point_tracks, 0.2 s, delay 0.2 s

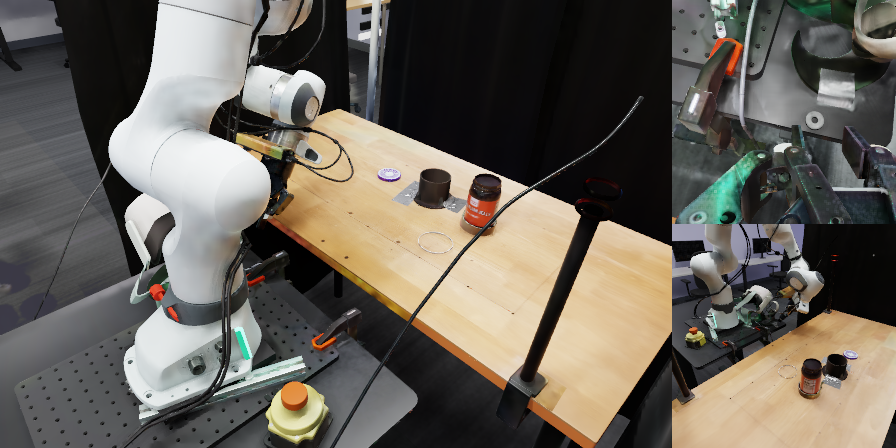R -184 -7 1083, -37 93 4, -81 -35 48, 36. Camera 674, 0 -81 -58
0: (274.5, 171.8, 1.078)
1: (264.1, 225.4, 1.069)
2: (246.0, 216.8, 1.096)

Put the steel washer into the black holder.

0: (267.5, 187.5, 1.079)
1: (257.4, 241.2, 1.072)
2: (240.0, 232.5, 1.098)
